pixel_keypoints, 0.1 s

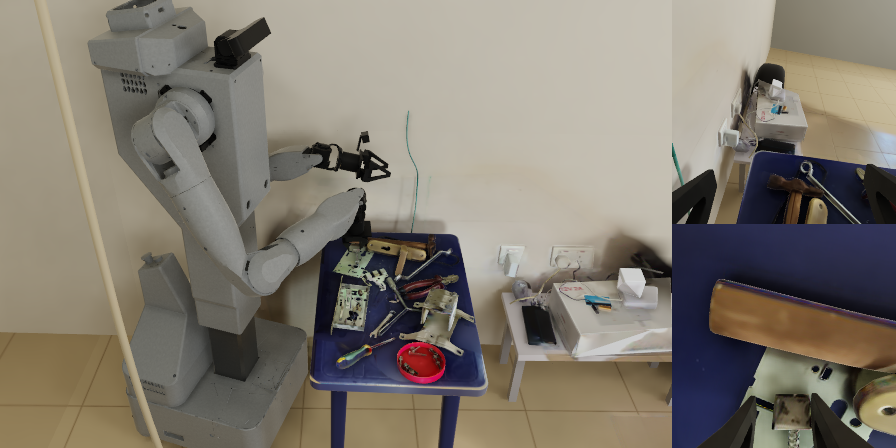R 60 75 2162, -1 68 73, 100 -2 3, 34. L 156 -170 2075, 98 20 8, 0 40 -92, 89. Camera 1302, 0 -83 -56

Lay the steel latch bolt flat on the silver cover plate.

R520492496510531496529529496 L512407500551427502548412498
